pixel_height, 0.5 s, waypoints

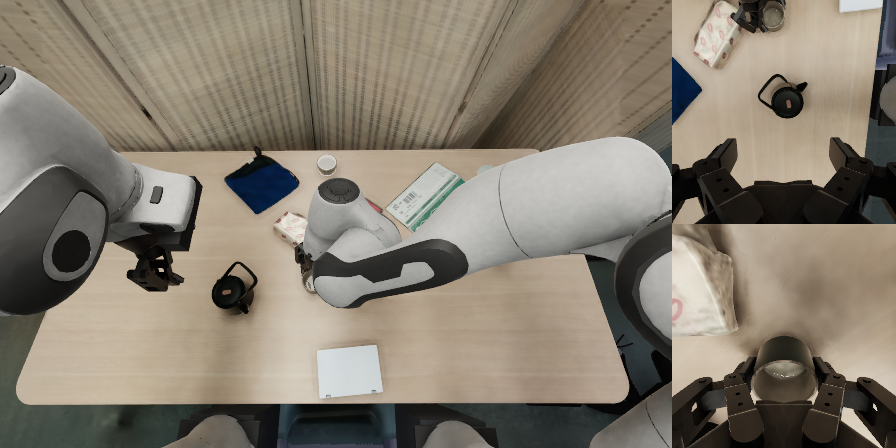R -59 753 198, -19 96 -21, 74 -1 -67, 53. L -254 472 171, 0 100 1, 0 1 -100, 85. Camera 781, -1 91 42, 100 1 0

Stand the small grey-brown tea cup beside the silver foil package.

R315280028502500500532 L185252304501503500460
